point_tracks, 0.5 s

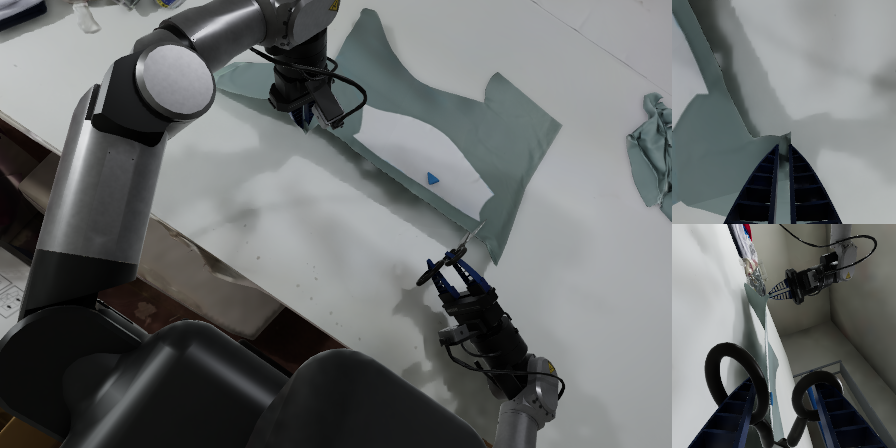R 212 74 826, -59 -81 -1, 46 -33 -83, 51. L -66 -206 823, -4 44 90, -80 53 -29, 9. Camera 877, 20 -24 -95
0: (476.8, 309.1, 0.827)
1: (430.3, 265.0, 0.855)
2: (454.0, 256.1, 0.797)
10: (300.9, 74.5, 0.715)
11: (297.1, 123.8, 0.818)
12: (309.1, 117.2, 0.827)

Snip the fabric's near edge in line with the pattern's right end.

0: (479.2, 311.2, 0.831)
1: (432.7, 267.2, 0.859)
2: (456.8, 258.4, 0.800)
10: (300.9, 74.5, 0.715)
11: (299.0, 122.8, 0.820)
12: (307.2, 118.2, 0.826)
